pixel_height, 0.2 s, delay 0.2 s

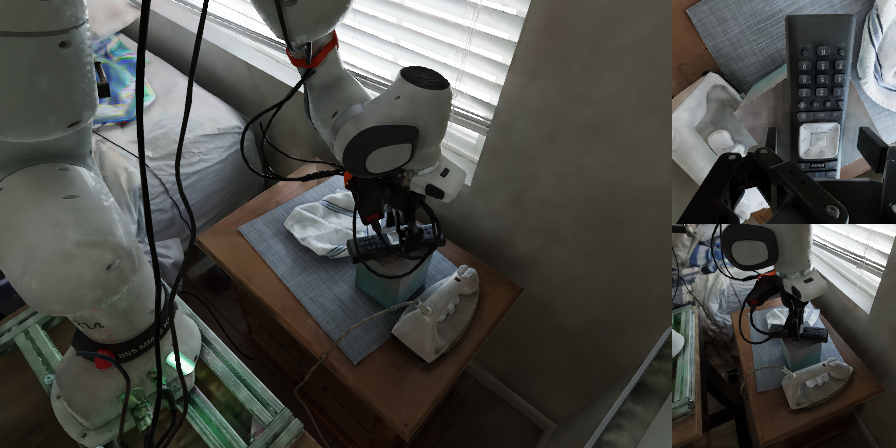R 116 637 513, 0 100 0, -21 0 98, 72. Camera 792, 0 76 66, 100 0 0

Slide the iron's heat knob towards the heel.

R398235167500500500499
